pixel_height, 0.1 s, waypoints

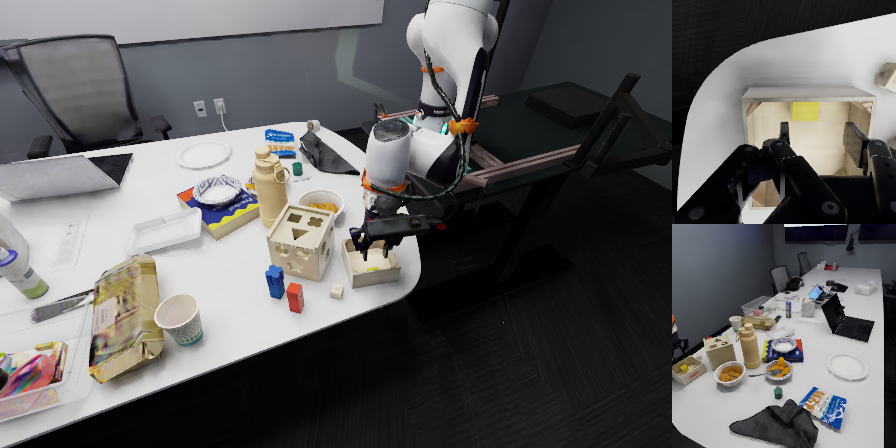R 103 636 562, -1 100 -5, -98 -2 -20, 50. Camera 732, 0 68 73, 100 0 0

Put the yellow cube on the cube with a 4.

R376256092500499500501
